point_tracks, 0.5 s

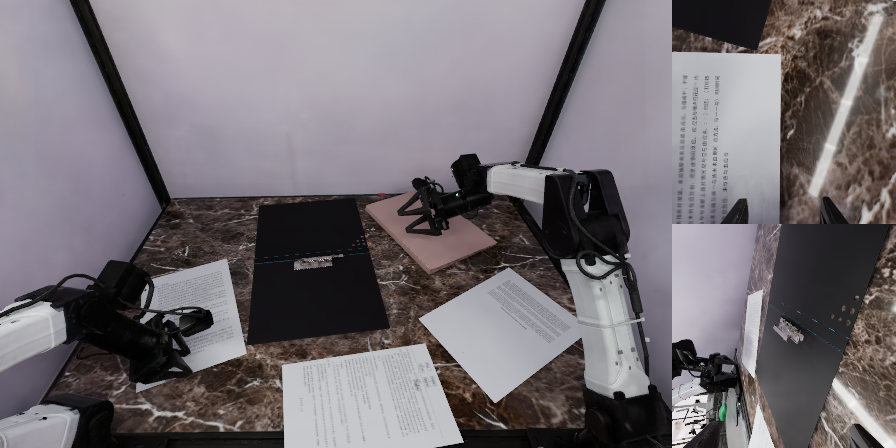R 175 -9 847, -91 33 25, 39 52 76, 77. L -287 259 648, 46 58 67, 39 55 -74, 42. Camera 657, -2 -77 -64
0: (455.7, 203.8, 0.818)
1: (402.2, 209.5, 0.810)
2: (411.5, 230.4, 0.884)
10: (128.9, 338.5, 0.568)
11: (184.9, 375.8, 0.625)
12: (183.0, 348.1, 0.671)

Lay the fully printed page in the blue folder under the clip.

0: (455.5, 204.3, 0.819)
1: (402.1, 209.9, 0.811)
2: (411.5, 231.0, 0.885)
10: (136.3, 343.6, 0.592)
11: (190.7, 377.3, 0.651)
12: (189.2, 350.2, 0.696)
